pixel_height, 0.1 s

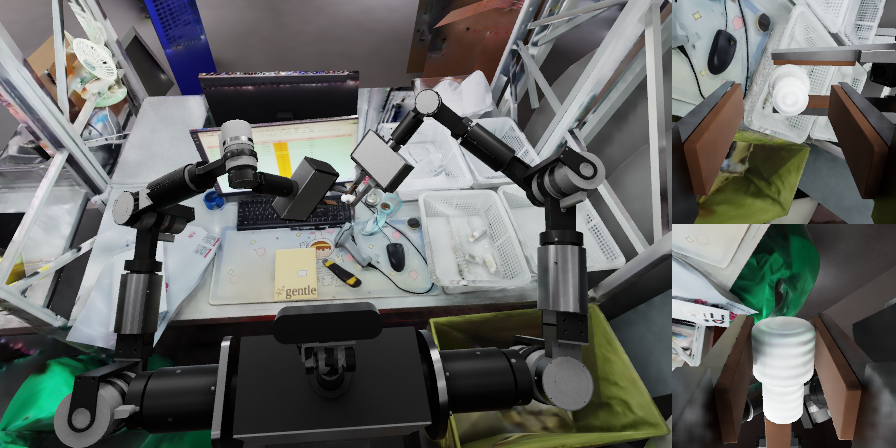R 40 736 571, -57 72 -39, 57 0 -82, 23. L 5 703 550, 59 69 41, 57 -72 39, 37. Camera 1172, 0 83 56, 100 0 0

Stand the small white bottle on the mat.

R348198444500500500477 L338197469500500500499
